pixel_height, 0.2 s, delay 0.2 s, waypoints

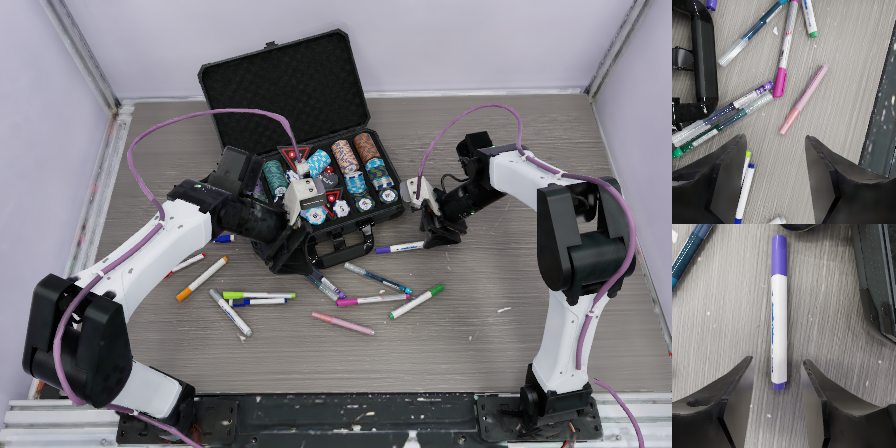R 148 909 500, -69 71 -10, -14 0 99, 36. L -77 805 403, 76 65 2, 28 -30 -91, 42. Camera 951, -3 86 50, 100 3 0

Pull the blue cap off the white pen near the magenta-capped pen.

R424241022501500500499 L305257147500499500499
